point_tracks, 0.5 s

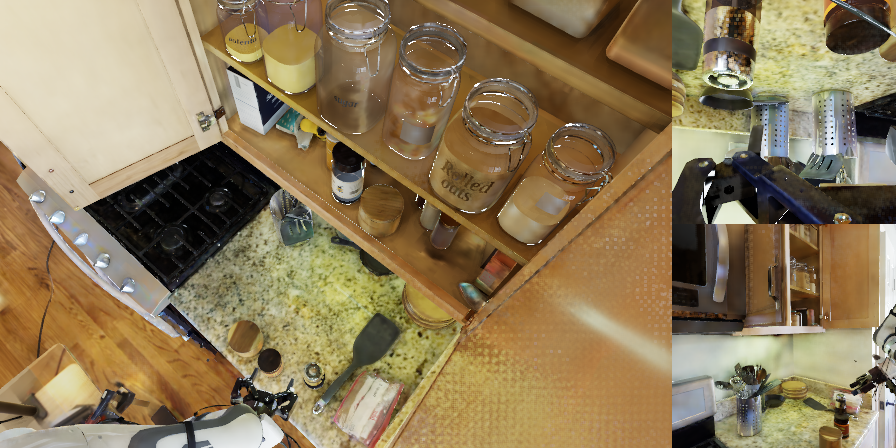R -151 373 1113, 22 -42 88, -96 -23 13, 89. Camera 1361, 1 -46 -89
0: (256.1, 414.2, 1.007)
1: (295.7, 381.9, 1.106)
2: (254.0, 369.6, 1.120)

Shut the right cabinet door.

0: (250.3, 463.4, 0.868)
1: (302.2, 426.6, 0.956)
2: (257.6, 402.9, 0.978)
